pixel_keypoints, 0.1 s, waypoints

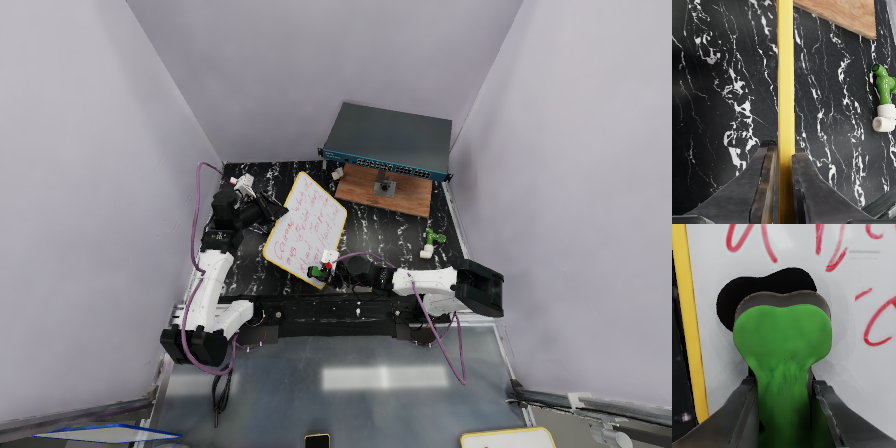R -53 175 861, -91 -5 41, 25 -85 47, 24. L -176 -50 812, 57 -49 67, 68 -17 -71, 6. Camera 965, -1 -49 -87

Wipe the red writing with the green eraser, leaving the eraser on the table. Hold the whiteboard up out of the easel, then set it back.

R517561524484558528486550515 L418504500448476505446477496
